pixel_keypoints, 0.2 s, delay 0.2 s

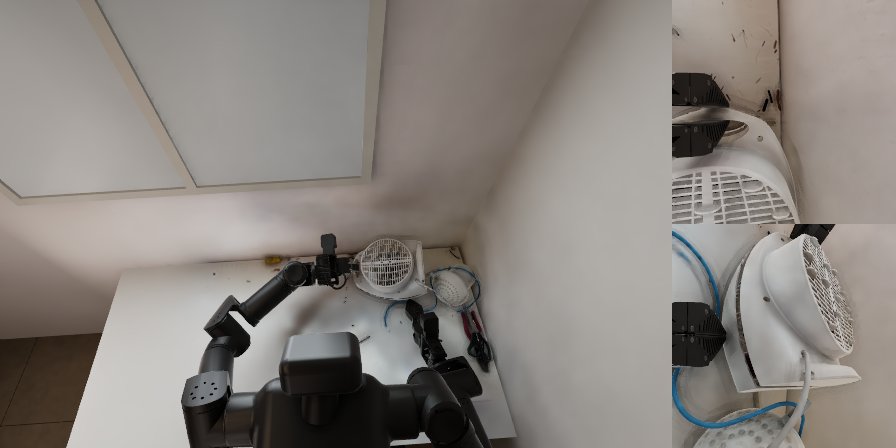R 272 293 1277, -17 -45 88, 98 -18 10, 0. L 61 172 1329, 37 17 91, 93 -15 -35, 15. Camera 1251, -2 -56 -83

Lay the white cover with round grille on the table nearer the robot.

R587652499571618499576616499 L504564492518566494513567491
